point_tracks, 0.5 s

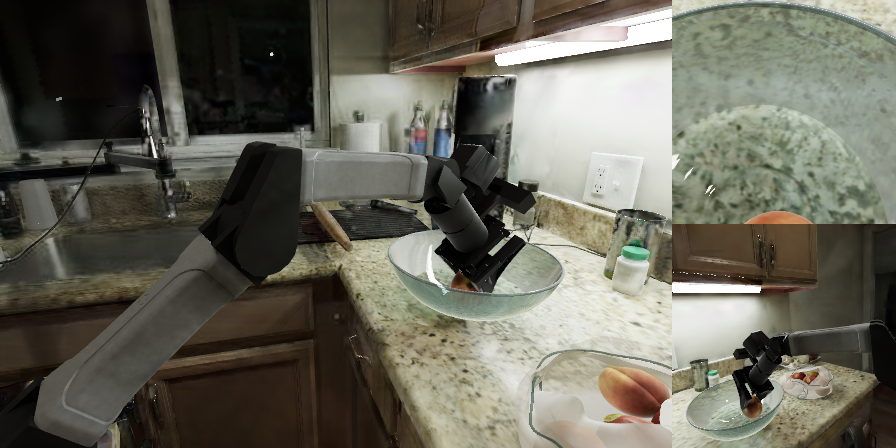R 238 104 635, 60 57 56, 37 42 -83, 60. Camera 366, -2 -95 -31
0: (442.0, 246.7, 0.568)
1: (457.4, 271.4, 0.668)
2: (488.6, 297.0, 0.602)

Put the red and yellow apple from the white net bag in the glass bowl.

0: (441.4, 248.8, 0.589)
1: (455.6, 269.1, 0.692)
2: (486.6, 291.1, 0.631)
